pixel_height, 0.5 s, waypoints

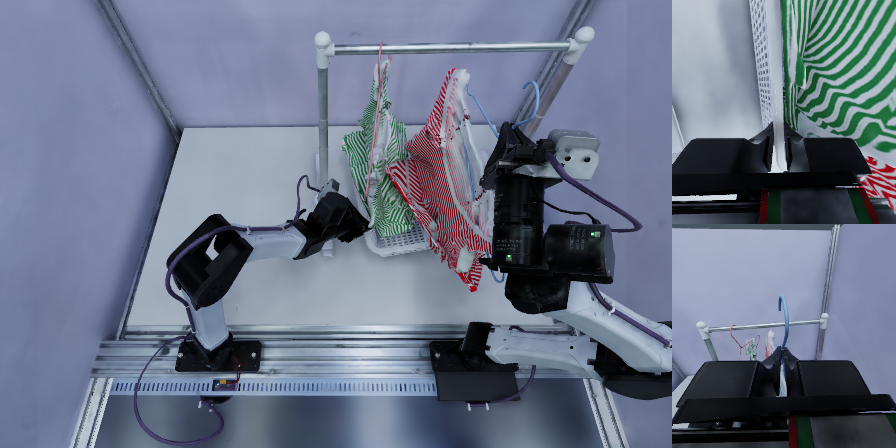R 239 387 380, 11 -38 92, 99 2 -12, 4. L 66 858 499, 57 56 60, 66 -75 7, 14. Camera 951, -2 86 51, 100 2 0

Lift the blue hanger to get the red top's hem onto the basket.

R507136551499501503496 L367225091499497501486
